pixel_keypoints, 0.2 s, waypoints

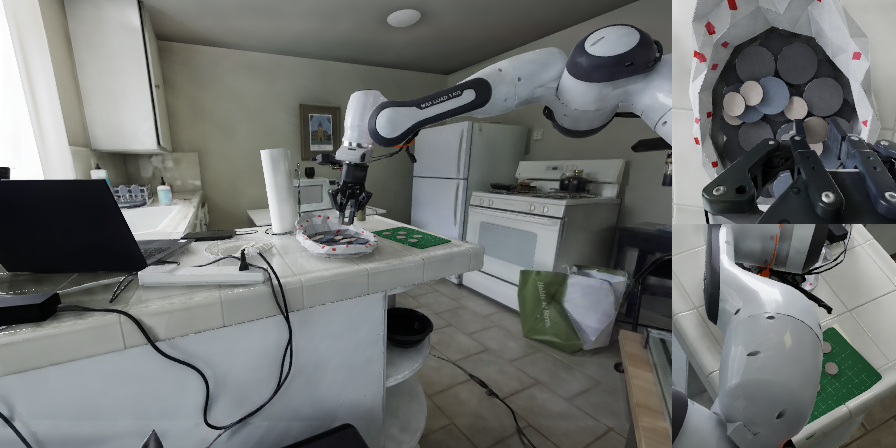R 30 -12 827, -13 94 30, 89 -2 45, 28. Camera 237, -2 -98 -21

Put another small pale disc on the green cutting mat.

R516434502504495504515495499
